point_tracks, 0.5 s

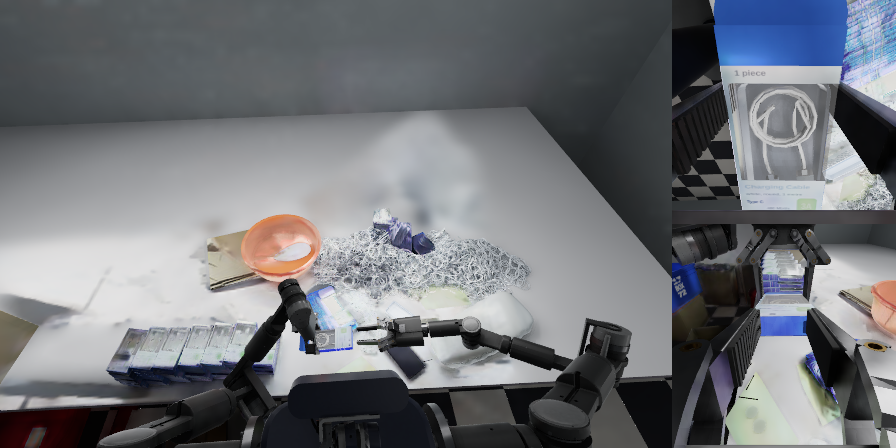R 79 355 1090, -96 15 21, 3 -74 67, 37. L -62 389 1133, 18 67 72, 1 -74 68, 69. Camera 1280, -1 -67 -74
0: (398.9, 332.3, 1.064)
1: (361.1, 344.5, 1.070)
2: (360.8, 327.2, 1.109)
10: (308.5, 325.3, 1.046)
11: (317.8, 329.1, 1.163)
12: (316.5, 355.1, 1.103)

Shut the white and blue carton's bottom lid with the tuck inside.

0: (399.9, 331.6, 1.066)
1: (362.3, 344.1, 1.070)
2: (361.6, 326.9, 1.108)
10: (309.8, 324.2, 1.044)
11: (319.0, 328.8, 1.158)
12: (317.9, 353.1, 1.103)
